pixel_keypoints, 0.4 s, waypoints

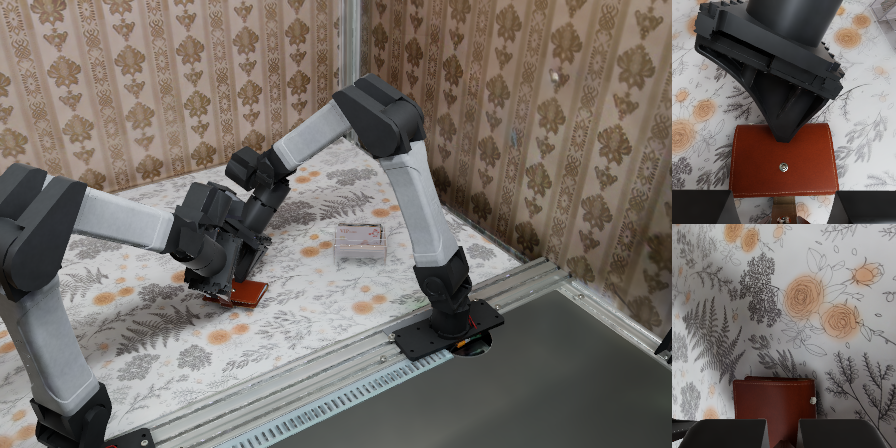R -178 102 1184, -55 83 7, 22 6 97, 0. L -201 125 1104, 16 28 95, 97 16 -21, 19. Camera 762, 0 -84 -55

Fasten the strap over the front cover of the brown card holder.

L366570517399598514382593514
